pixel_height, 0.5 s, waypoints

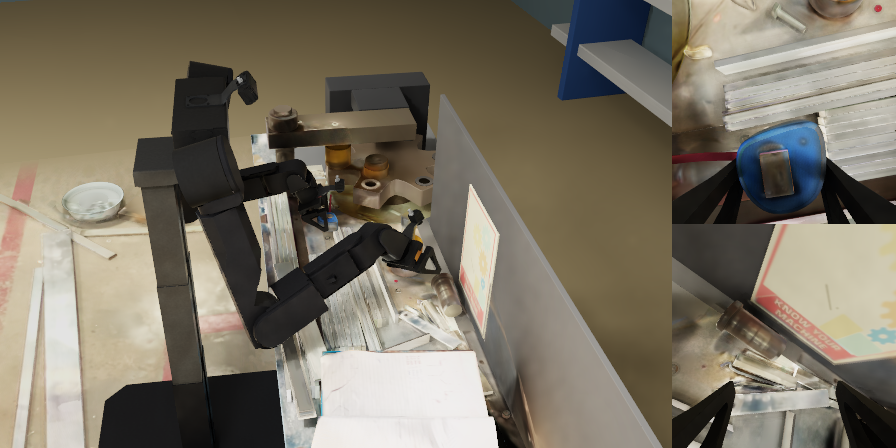R 213 1125 1463, 71 68 19, 57 -39 -73, 80. L -30 1191 1753, 45 89 -1, -3 1 -100, 55. Camera 1286, 0 56 83, 100 0 0

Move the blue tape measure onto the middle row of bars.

R430265146476483510487 L330233106499517498459
